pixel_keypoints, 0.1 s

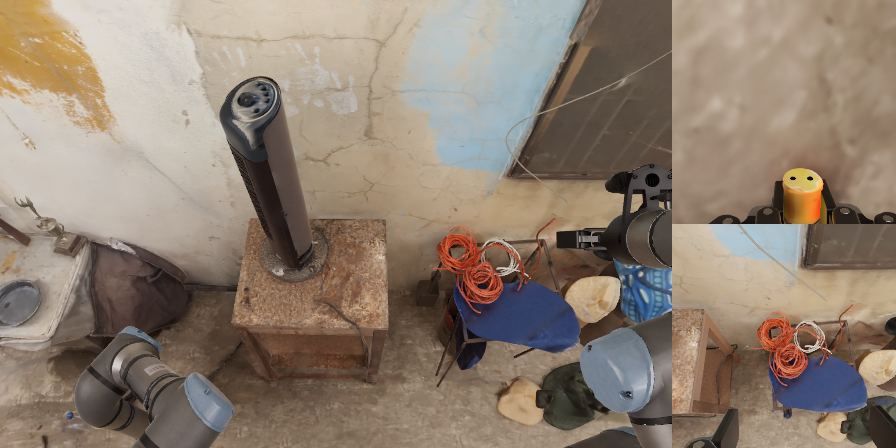R 428 27 776, 3 5 100, 100 0 -3, 88. L -573 671 1777, 2 52 86, -60 -68 43, 25. Camera 1212, -2 -52 -85

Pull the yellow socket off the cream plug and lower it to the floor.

L344748500353754497355761503
